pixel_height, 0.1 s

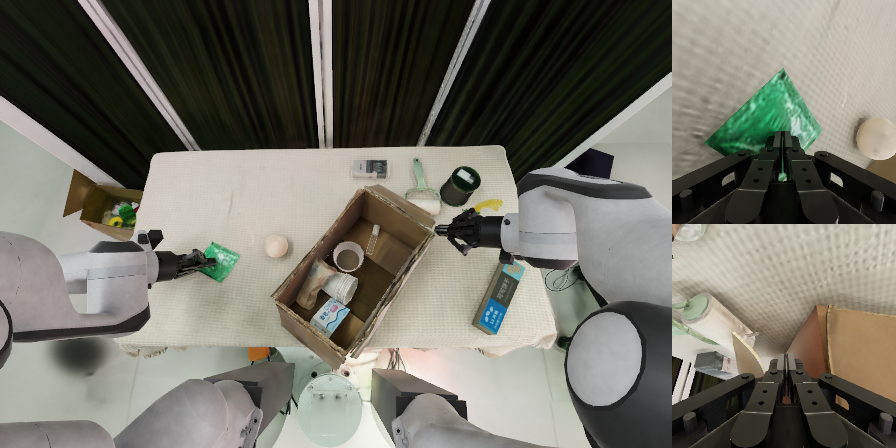R 276 762 272, -69 67 27, -37 0 -93, 1. L -359 838 206, 56 79 27, 71 -62 33, 1. Camera 864, -1 93 36, 100 1 0

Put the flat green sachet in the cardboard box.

R442230102500500500499 L206264022500500499499
